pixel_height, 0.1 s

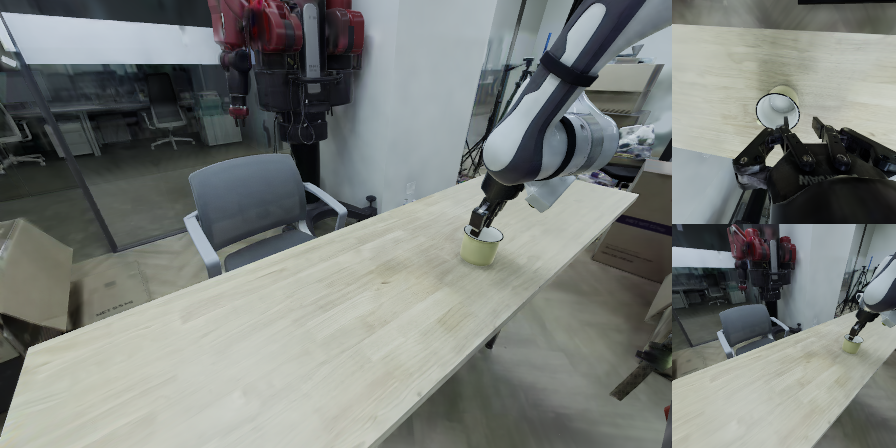R 357 350 581, 2 97 24, -76 17 -62, 44. Camera 473, -1 50 87, 100 1 0

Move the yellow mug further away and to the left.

R477237088500500500501
